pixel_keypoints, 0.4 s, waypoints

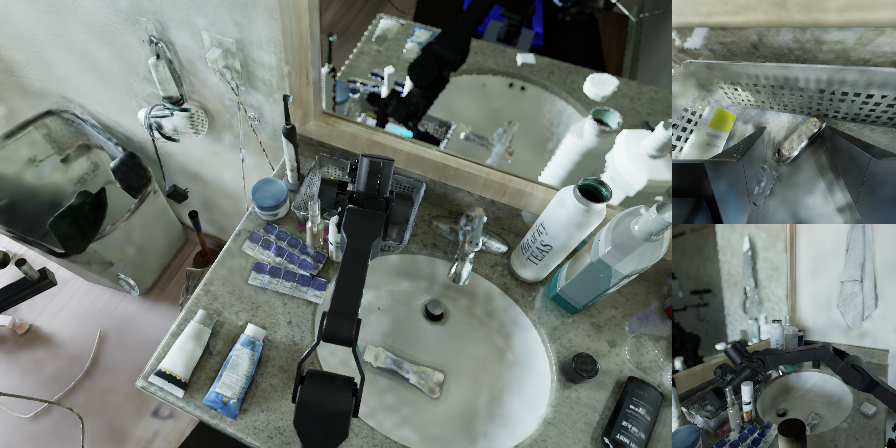R 51 -63 896, -1 -29 96, 98 18 7, 53. Camera 755, 0 -52 -86

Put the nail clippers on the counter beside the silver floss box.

R530479504512454505537461503
